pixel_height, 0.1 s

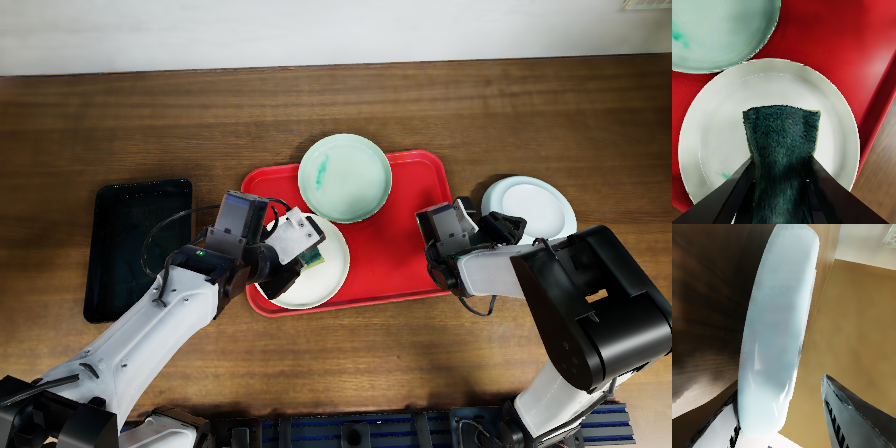R 316 740 272, 81 35 47, 21 -92 33, 50. L -75 709 211, 42 86 30, 60 -2 -80, 33. Camera 790, -1 93 36, 100 1 0

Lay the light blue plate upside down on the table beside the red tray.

R507225047500502530507 L295260081500500500489
